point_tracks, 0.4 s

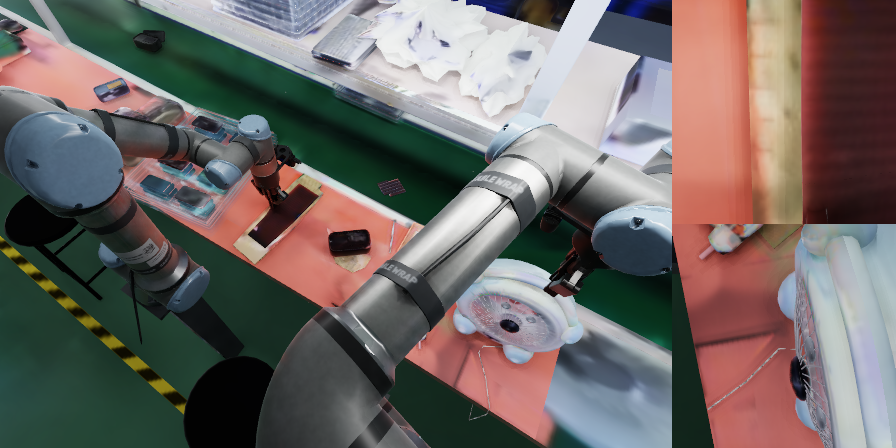R 393 108 632, -6 60 80, 66 -58 48, 28. L -198 -66 1116, 1 55 84, 81 49 -33, 9. Camera 944, -1 -55 -84
0: (598.4, 247.4, 0.537)
1: (549.9, 292.9, 0.621)
2: (559.7, 275.4, 0.644)
10: (267.0, 178.2, 1.015)
11: (277.0, 205.3, 1.111)
12: (270.2, 201.1, 1.120)

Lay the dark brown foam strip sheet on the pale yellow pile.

0: (598.4, 247.4, 0.537)
1: (549.9, 292.9, 0.621)
2: (559.8, 275.2, 0.644)
10: (266.5, 182.2, 1.034)
11: (278.5, 209.9, 1.126)
12: (267.4, 202.9, 1.142)
